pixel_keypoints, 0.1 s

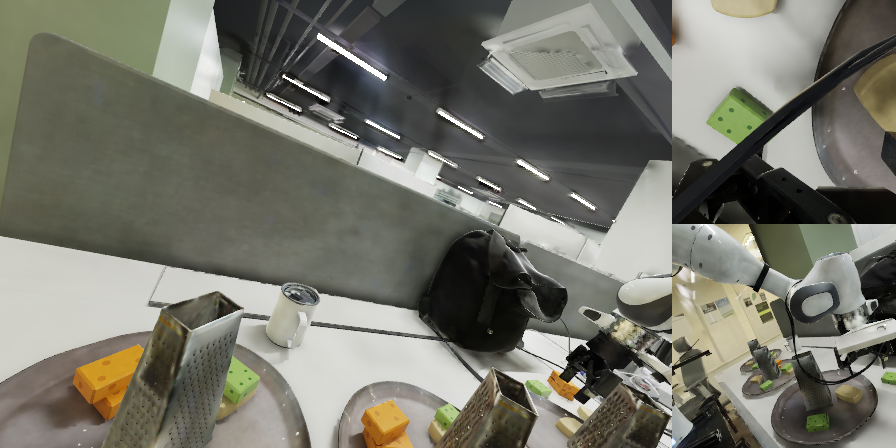R 588 416 671, -51 83 22, -37 2 -93, 86. Camera 346, 36 -92 -16

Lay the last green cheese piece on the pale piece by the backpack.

R758688533721725524724747557
